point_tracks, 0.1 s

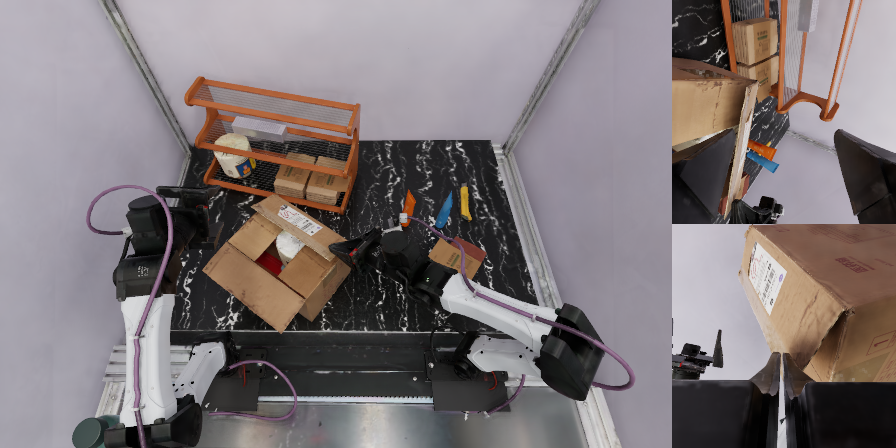R 1 55 843, -67 -37 64, 28 68 68, 0. L -269 -36 779, 1 -48 88, 7 -87 -48, 88. Camera 975, -2 -51 -86
0: (373.8, 270.0, 0.765)
1: (335.2, 244.5, 0.836)
2: (337.6, 249.9, 0.850)
10: (194.2, 235.6, 0.674)
11: (211.2, 184.9, 0.753)
12: (216.0, 229.0, 0.805)

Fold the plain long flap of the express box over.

0: (379.4, 280.2, 0.723)
1: (338.9, 252.3, 0.795)
2: (341.2, 258.0, 0.808)
10: (194.2, 235.6, 0.674)
11: (211.2, 184.6, 0.753)
12: (216.0, 229.2, 0.805)
